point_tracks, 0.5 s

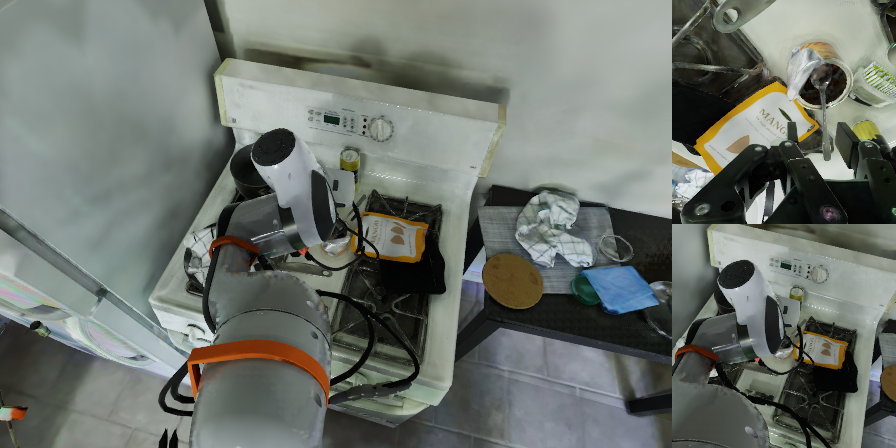R -8 -10 844, 25 29 92, -60 -70 39, 35. Camera 891, 0 -54 -84
0: (317.0, 201.1, 0.733)
1: (339.9, 228.1, 0.833)
2: (325.5, 211.3, 0.855)

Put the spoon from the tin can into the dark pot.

0: (328.6, 183.7, 0.792)
1: (350.7, 208.7, 0.892)
2: (334.2, 195.9, 0.914)
